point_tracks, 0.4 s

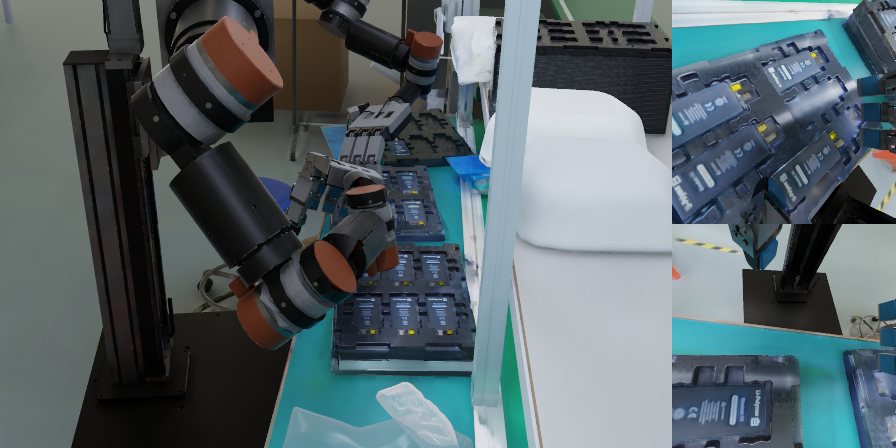R -51 0 1654, -35 91 24, -45 6 -89, 137, tips -101 -34 149, -160 -195 131, -132 -216 127, -102 -232 126. L 68 -99 1921, 18 90 39, 4 39 -92, 114, tips -103 44 145, -139 178 140, -111 195 139, -78 205 138. Base. Camera 872, 0 -88 -47
0: (331.4, 166.1, 1.625)
1: (328.4, 221.6, 1.724)
2: (288.9, 226.7, 1.584)
3: (-0.101, -0.034, 0.149)
4: (-0.160, -0.195, 0.131)
5: (-0.132, -0.216, 0.127)
6: (-0.102, -0.232, 0.126)
10: (357.5, 128.2, 1.874)
11: (369.0, 190.1, 1.859)
12: (364.8, 169.4, 1.982)
13: (-0.103, 0.044, 0.145)
14: (-0.139, 0.178, 0.140)
15: (-0.111, 0.195, 0.139)
16: (-0.078, 0.205, 0.138)
base: (0.000, 0.000, 0.000)

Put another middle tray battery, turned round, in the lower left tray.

0: (331.3, 166.2, 1.625)
1: (328.7, 221.6, 1.725)
2: (288.7, 226.9, 1.583)
3: (-0.102, -0.035, 0.149)
5: (-0.132, -0.215, 0.127)
10: (357.2, 131.6, 1.879)
11: (368.9, 193.3, 1.865)
12: (364.4, 172.1, 1.988)
13: (-0.104, 0.044, 0.145)
